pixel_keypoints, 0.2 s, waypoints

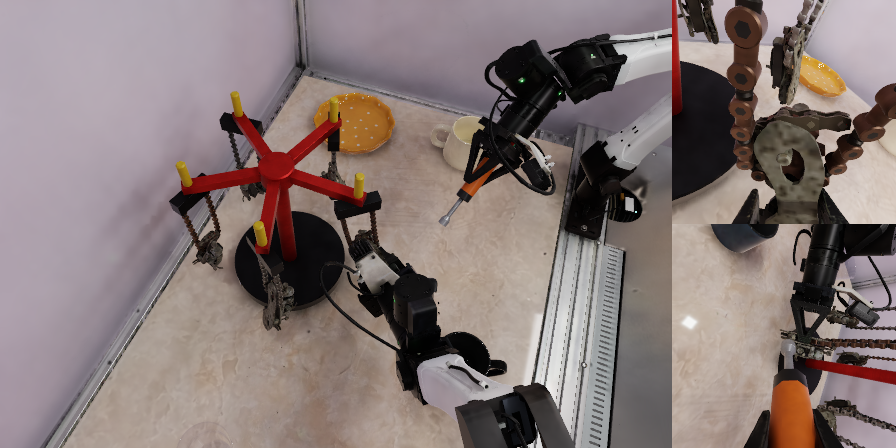R 237 -78 844, -58 79 22, -63 -26 -73, 24. L 70 63 886, -28 -60 75, 82 -55 -14, 35. Camera 885, 0 -55 -83

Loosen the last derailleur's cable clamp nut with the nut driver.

R681332497631414496626408516 L562626496538553502528560494
